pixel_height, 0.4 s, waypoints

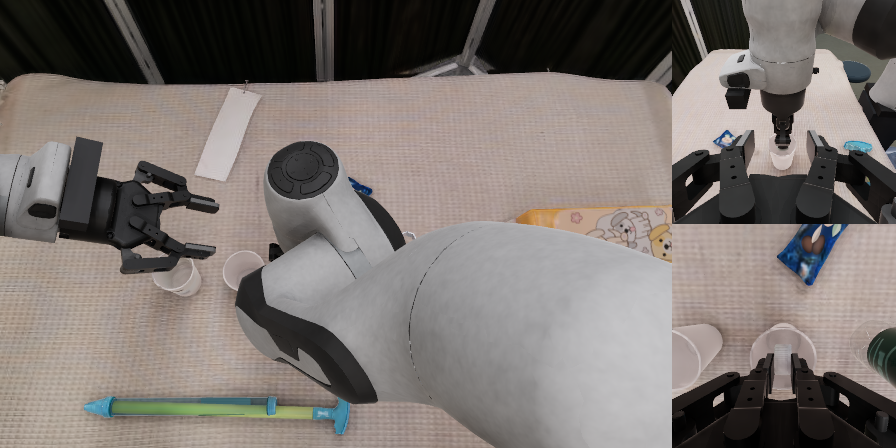R -33 750 220, 0 100 0, 100 0 1, 16. L -167 581 220, 87 50 1, 1 0 -100, 49. Camera 852, 0 93 36, 100 0 0

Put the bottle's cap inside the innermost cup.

R316268090500500500484 L203228271500500500501
